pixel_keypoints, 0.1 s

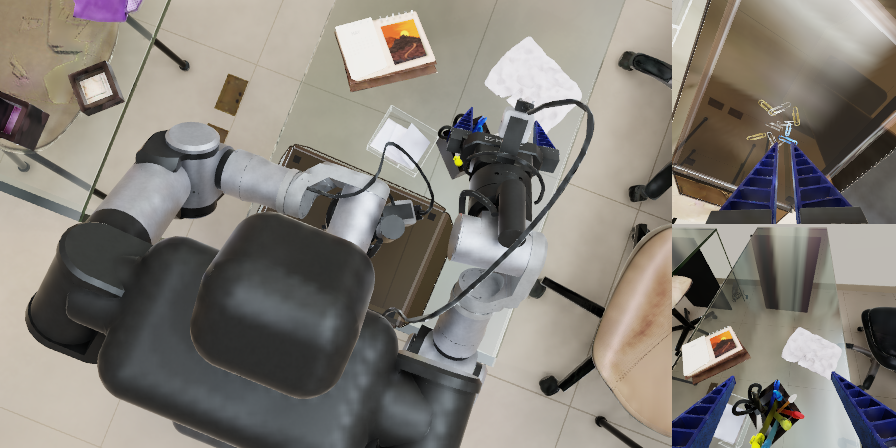R 268 -168 1189, 17 -75 63, 98 21 -2, 103. L 21 13 1354, 1 9 100, 18 98 -9, 16. Camera 1408, -1 -8 -100

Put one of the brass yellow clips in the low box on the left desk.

L520512515521530515516507514
